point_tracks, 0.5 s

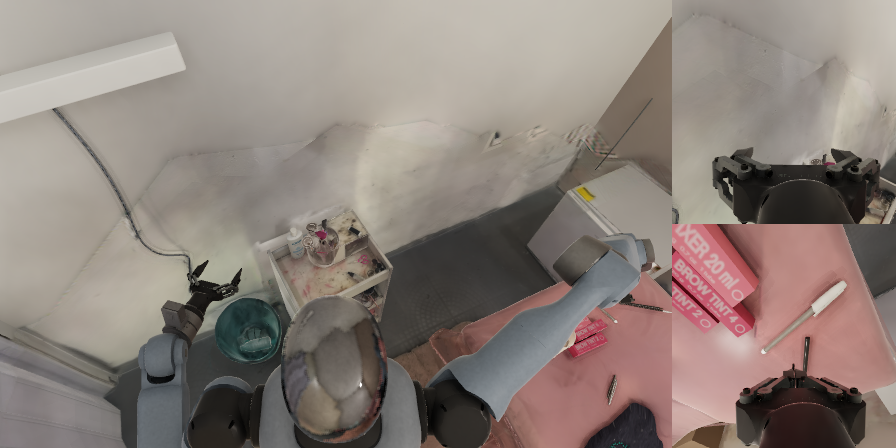R 846 233 1141, 50 55 67, 17 -82 55, 2. L -316 115 1098, 27 -62 73, 96 19 -18, 103. Camera 1398, -2 -55 -83
0: (621.9, 284.6, 1.061)
1: (622.8, 306.3, 1.135)
2: (621.1, 299.3, 1.147)
10: (203.3, 296.5, 1.010)
11: (245.0, 269.0, 1.087)
12: (205.6, 259.8, 1.110)

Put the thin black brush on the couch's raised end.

0: (618.1, 288.3, 1.079)
1: (619.3, 309.0, 1.153)
2: (617.8, 302.8, 1.164)
